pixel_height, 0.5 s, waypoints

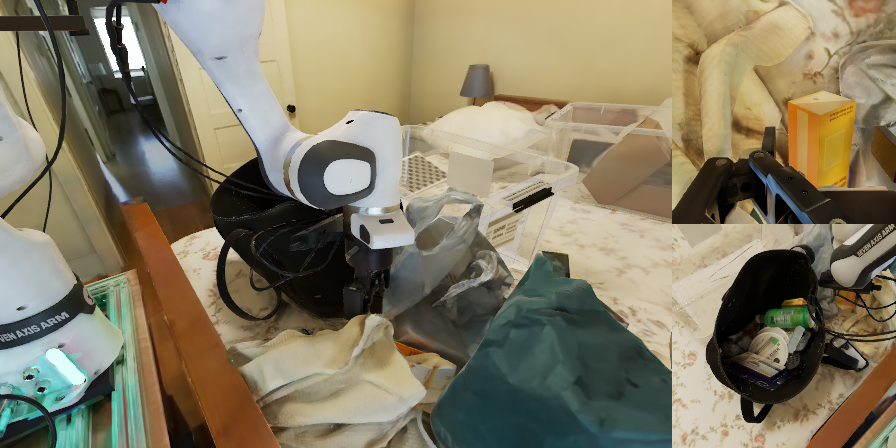R 41 439 407, -3 98 -22, 47 20 86, 71. Camera 545, -2 51 86, 100 4 0

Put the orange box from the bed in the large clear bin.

R369344057500500500501
